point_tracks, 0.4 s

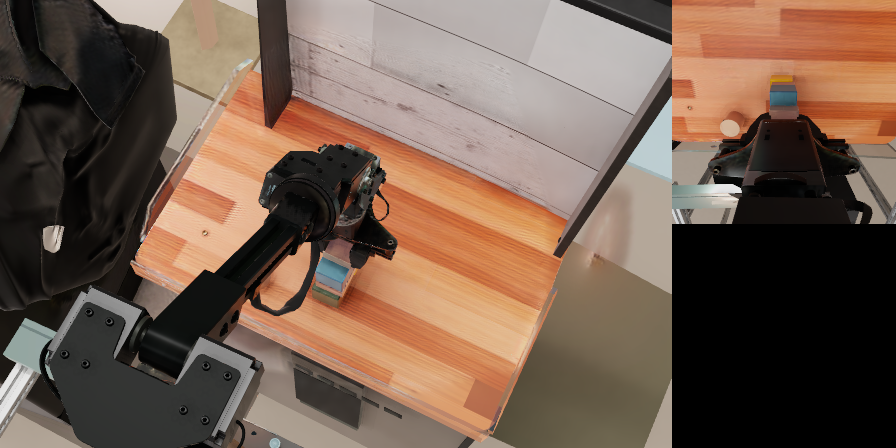R 6 19 847, 1 36 93, 91 39 -16, 29. Camera 887, 0 -37 -93
0: (342.0, 194.0, 0.735)
1: (318.6, 234.4, 0.851)
2: (366.6, 255.3, 0.843)

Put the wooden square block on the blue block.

0: (341.8, 194.3, 0.736)
1: (310.5, 232.0, 0.853)
2: (372.8, 259.2, 0.843)
